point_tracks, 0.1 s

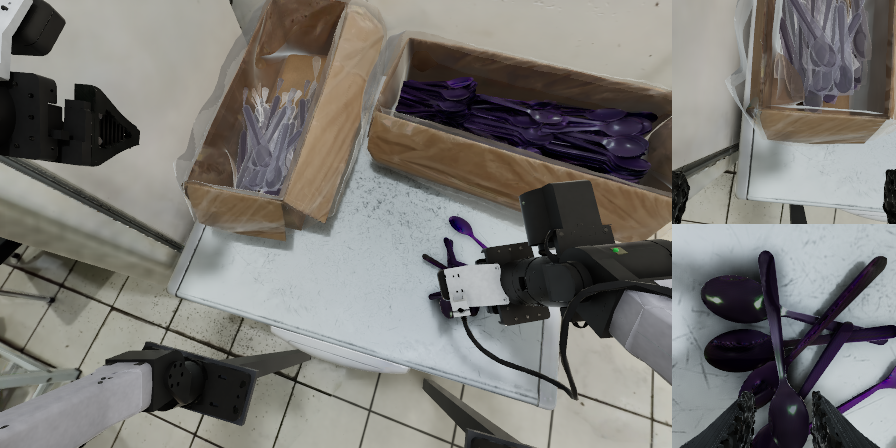R 233 96 501, -7 21 97, -15 -97 20, 29. L -262 -99 337, 18 -12 98, 98 14 -16, 94. Camera 613, -11 -34 -93
0: (534.6, 281.4, 0.384)
1: (486.7, 299.8, 0.496)
2: (479.3, 268.9, 0.505)
10: (-70.1, 103.0, 0.220)
11: (137.6, 136.2, 0.328)
12: (46.5, 126.3, 0.346)

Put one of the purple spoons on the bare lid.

0: (520.2, 280.8, 0.401)
1: (476.0, 298.5, 0.513)
2: (466.0, 270.0, 0.522)
